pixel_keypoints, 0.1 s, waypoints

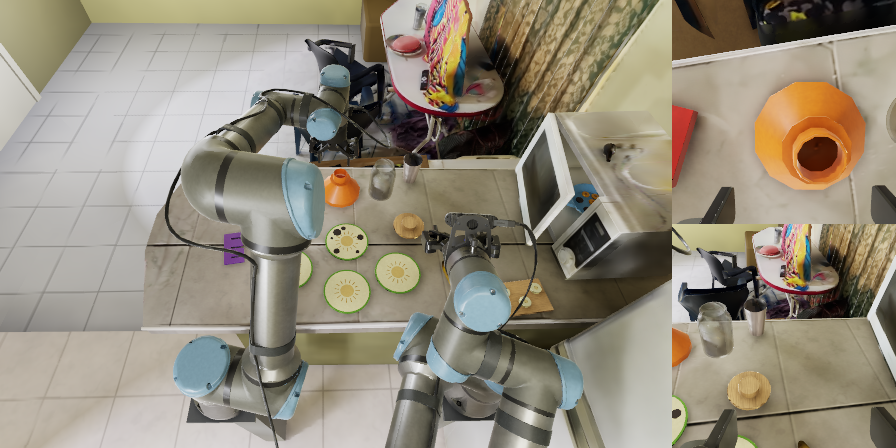R 266 14 811, 19 -35 92, 98 6 -18, 88. L -6 -195 1167, 0 55 84, 99 11 -8, 87. Camera 997, 1 -57 -82

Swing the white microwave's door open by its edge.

L505378532521421527489415528
